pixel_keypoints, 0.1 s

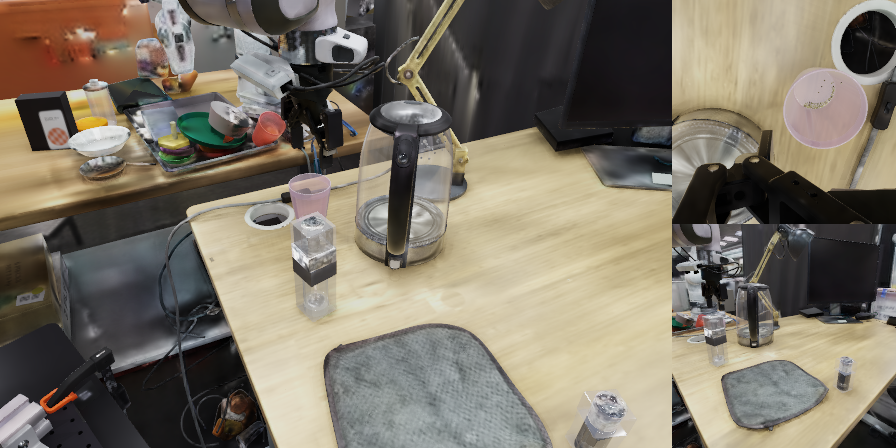R -42 -113 818, 0 82 58, -57 -47 67, 88. Camera 511, 0 -82 -57

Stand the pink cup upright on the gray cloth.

R471299499492422497458384501
